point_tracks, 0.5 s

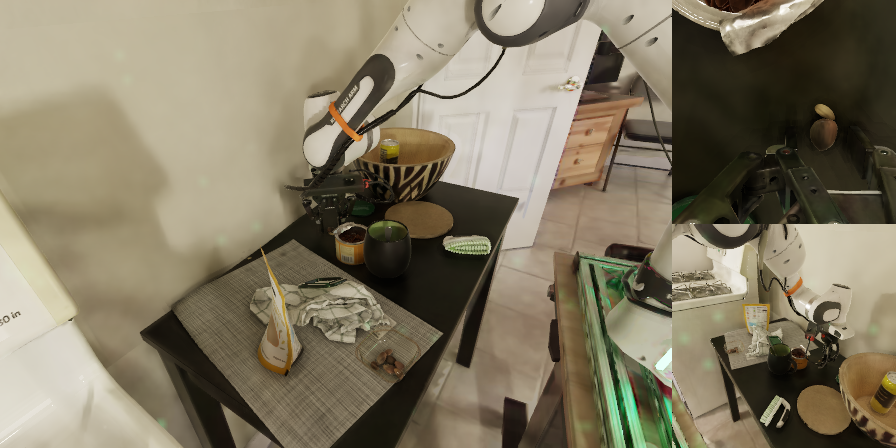R -13 7 979, 5 84 53, -99 9 -5, 43. Camera 542, -4 -84 -54
0: (328.2, 186.1, 0.915)
1: (342.7, 225.5, 0.981)
2: (319.3, 227.6, 0.978)

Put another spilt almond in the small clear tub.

0: (327.6, 187.3, 0.918)
1: (342.1, 226.5, 0.983)
2: (318.8, 228.6, 0.980)
